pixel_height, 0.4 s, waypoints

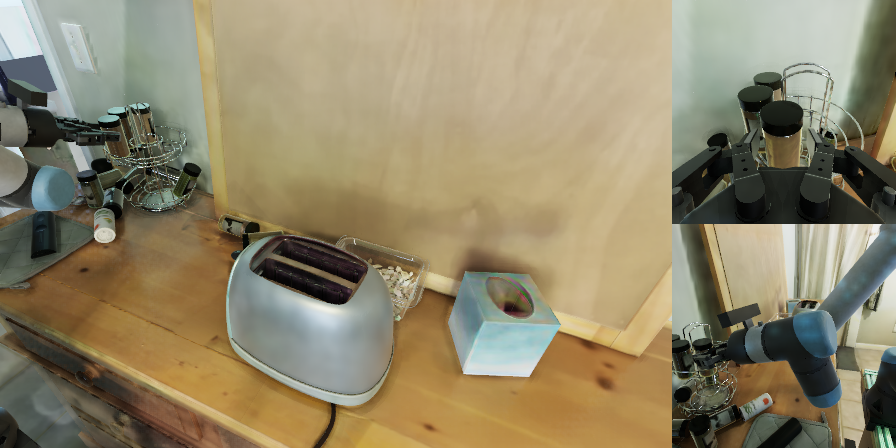R -507 315 773, 51 34 79, 83 7 -56, 51. Camera 526, 3 57 82, 100 -5 0

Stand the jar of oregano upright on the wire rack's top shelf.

R076130232476468476501
